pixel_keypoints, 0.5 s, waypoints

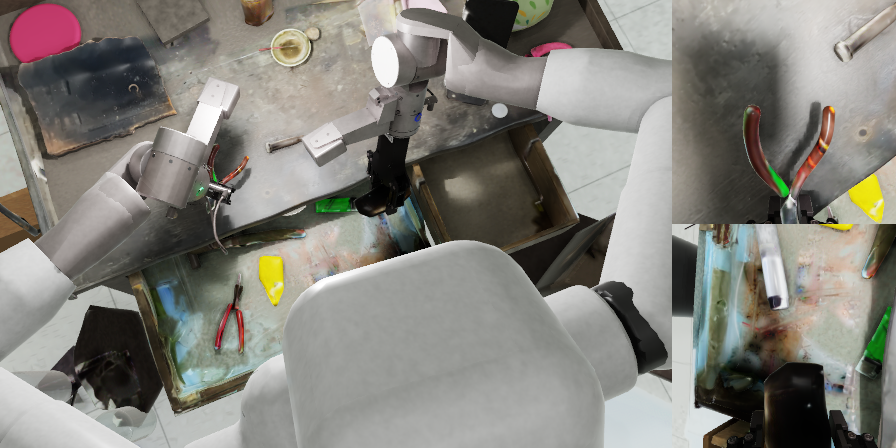R 75 -45 1027, -7 68 73, -42 -69 59, 48. L -194 -51 1025, 4 7 100, 95 31 -6, 13. Camera 1050, 0 -21 -98

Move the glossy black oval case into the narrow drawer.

R649394497616468525614429505 L413469509434491506426479507
